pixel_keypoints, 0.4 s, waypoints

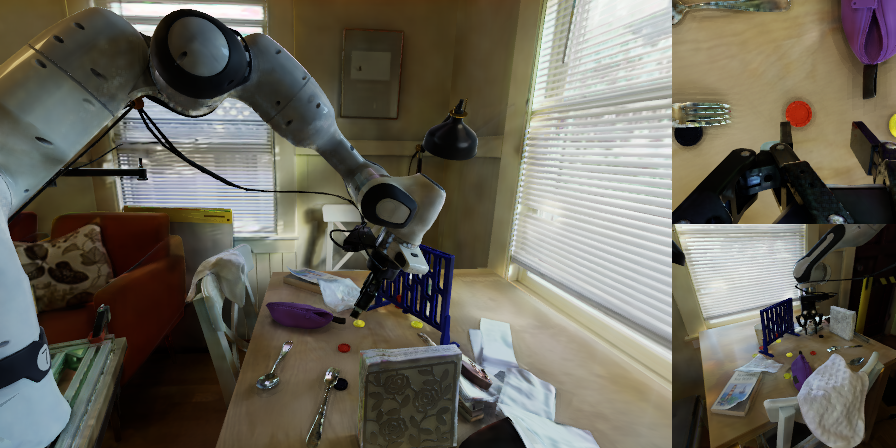R 51 204 783, -43 84 32, 25 -23 94, 48. Camera 484, 1 -97 -22

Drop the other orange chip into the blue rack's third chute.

R547628490507674517518653510
